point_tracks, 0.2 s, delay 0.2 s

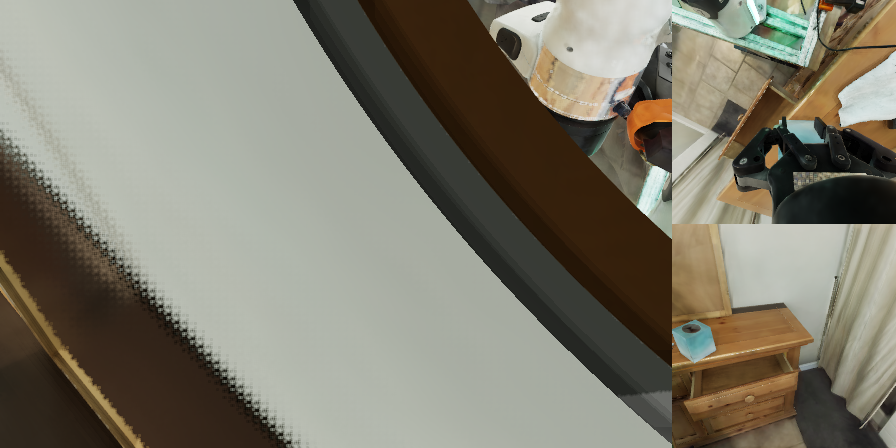R 189 -9 847, -10 63 77, -20 74 -64, 52. Camera 752, 0 -66 -76
0: (561.5, 127.8, 0.755)
1: (527.4, 188.6, 0.870)
2: (523.2, 241.9, 0.824)

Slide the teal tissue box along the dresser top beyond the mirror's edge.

0: (548.4, 167.1, 0.780)
1: (517.0, 222.0, 0.895)
2: (511.0, 274.7, 0.849)
